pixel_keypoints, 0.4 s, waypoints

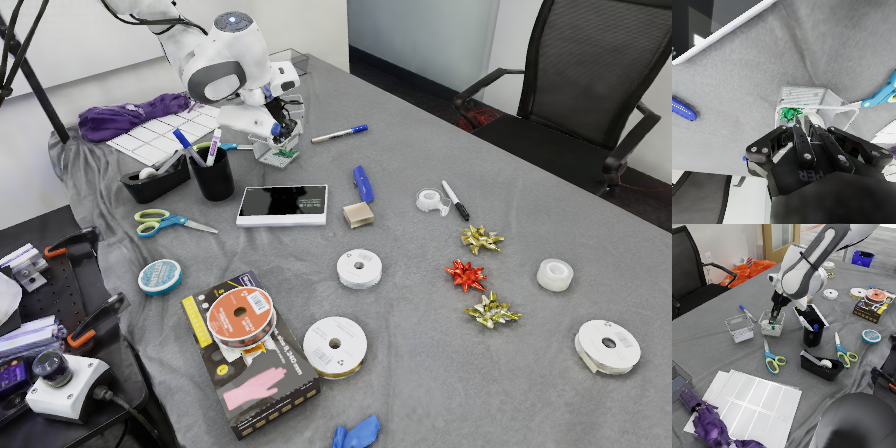R -143 -210 1081, 13 47 87, -90 -31 31, 14. Camera 611, -6 -74 -67

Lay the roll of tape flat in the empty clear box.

R431326499447379501440376497
